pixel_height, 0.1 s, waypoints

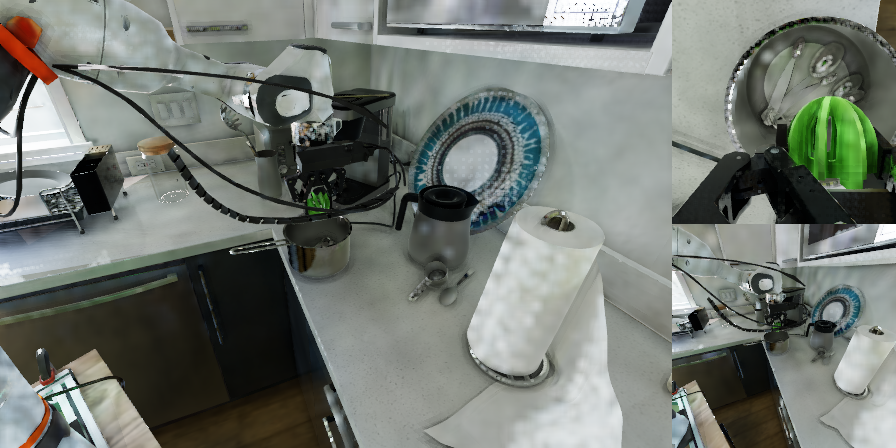R -53 386 693, 0 100 4, -93 1 -37, 56. Camera 549, -1 53 85, 100 2 0

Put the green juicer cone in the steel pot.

R317206162496503500460
